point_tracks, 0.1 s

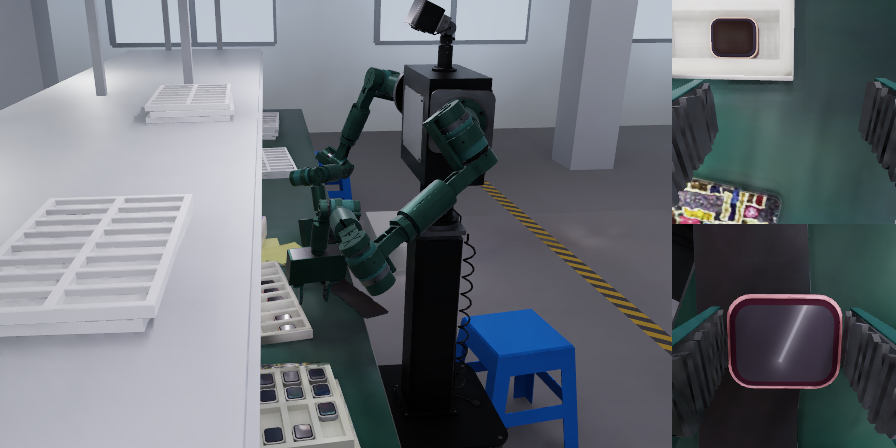R -24 137 2114, 14 99 8, -87 16 -46, 50. L -62 195 1736, -10 77 63, 96 -9 27, 63. Camera 920, 0 -94 -34
0: (323.6, 229.7, 2.104)
1: (338.2, 264.0, 2.130)
2: (319.2, 268.2, 2.098)
10: (316.7, 264.3, 1.660)
11: (327.8, 295.2, 1.747)
12: (297.8, 299.1, 1.725)

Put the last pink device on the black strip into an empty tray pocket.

0: (313.3, 229.9, 2.058)
1: (326.2, 266.1, 2.073)
2: (309.4, 268.8, 2.048)
10: (316.7, 264.3, 1.660)
11: (327.9, 295.2, 1.747)
12: (297.8, 299.1, 1.725)
